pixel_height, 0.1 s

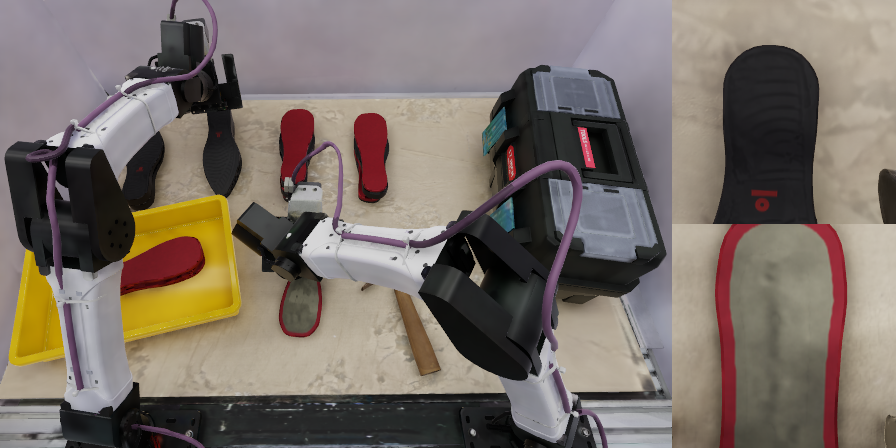R -58 672 298, 3 81 58, 100 -1 -5, 90. L -266 572 614, -14 63 76, 98 0 19, 89. Camera 694, 0 87 49, 100 0 0

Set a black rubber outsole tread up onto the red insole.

R306257024500500501501 L211104117500501500501
